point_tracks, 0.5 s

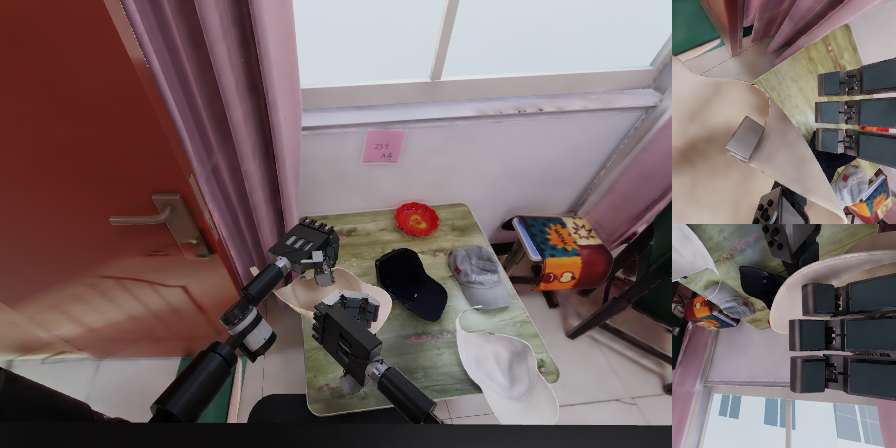R 77 230 754, 70 -17 69, 43 87 -23, 0, tips -114 -75 122, -87 -82 106, -57 -91 105, -34 -107 99. L -22 137 882, 16 80 58, -11 -57 82, 43, tips -112 65 131, -110 115 135, -85 133 133, -62 152 125. Base. Camera 1076, 0 -66 -75
0: (332.3, 343.5, 0.671)
1: (366.6, 317.8, 0.756)
2: (370.5, 325.7, 0.752)
3: (-0.114, -0.075, 0.122)
4: (-0.087, -0.082, 0.106)
5: (-0.057, -0.091, 0.105)
6: (-0.034, -0.107, 0.099)
10: (320.0, 240.3, 0.812)
11: (327.1, 266.1, 0.908)
12: (329.2, 282.1, 0.856)
13: (-0.112, 0.065, 0.131)
14: (-0.110, 0.115, 0.135)
15: (-0.085, 0.133, 0.133)
16: (-0.062, 0.152, 0.125)
base: (0.000, 0.000, 0.000)

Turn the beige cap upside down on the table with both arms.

0: (331.6, 344.9, 0.670)
1: (365.9, 318.5, 0.755)
2: (369.8, 326.5, 0.750)
4: (-0.087, -0.082, 0.107)
10: (316.4, 236.2, 0.796)
11: (324.0, 262.4, 0.894)
12: (326.2, 280.1, 0.836)
13: (-0.112, 0.063, 0.133)
14: (-0.115, 0.121, 0.136)
15: (-0.090, 0.139, 0.134)
16: (-0.067, 0.158, 0.126)
base: (0.000, 0.000, 0.001)
